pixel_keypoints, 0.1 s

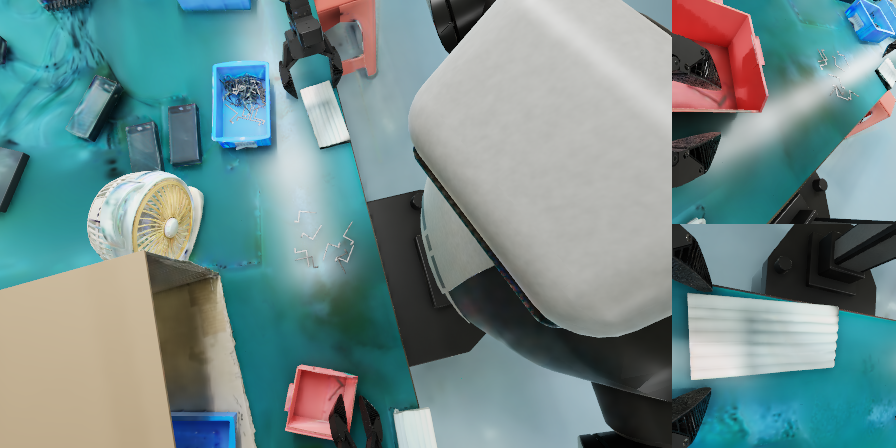R -50 -327 963, 15 65 75, -95 30 -6, 92. L 31 363 780, -15 -59 79, 91 23 35, 43. Camera 872, 0 -20 -98

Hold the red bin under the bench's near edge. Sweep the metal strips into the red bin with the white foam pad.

R471239499501299499460317499 L527853500527763499502760501
